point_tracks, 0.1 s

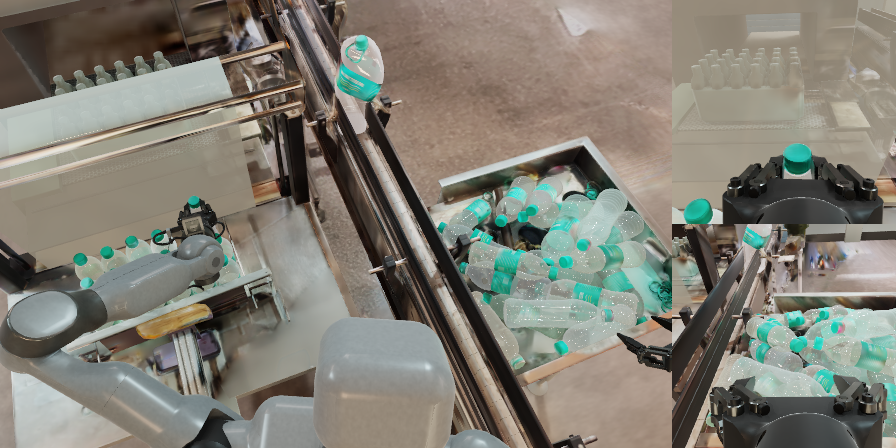R 603 206 1039, -35 -31 89, 91 -34 24, 89. L -369 -55 1353, -30 -47 83, 94 -28 18, 29. Camera 1296, 0 -53 -85
0: (694.4, 358.7, 0.933)
1: (615.6, 337.2, 1.026)
2: (657.6, 316.2, 1.053)
10: (198.1, 224.4, 1.253)
11: (203.9, 200.2, 1.357)
12: (185.1, 205.3, 1.348)

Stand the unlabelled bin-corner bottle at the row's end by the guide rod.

10: (198.9, 225.4, 1.257)
11: (199.1, 202.7, 1.359)
12: (191.5, 204.8, 1.355)
